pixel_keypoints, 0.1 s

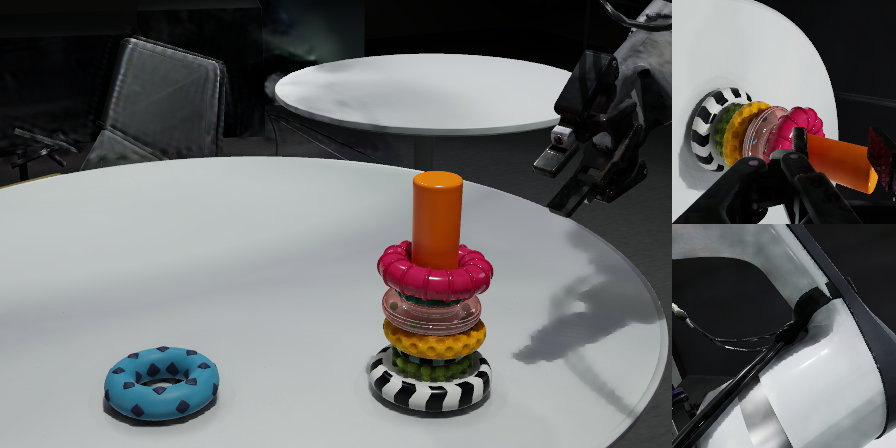R 181 -32 839, -66 68 -32, -39 -67 -63, 39. Camera 456, 0 -93 -36

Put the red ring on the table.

R794331536719490530703418537
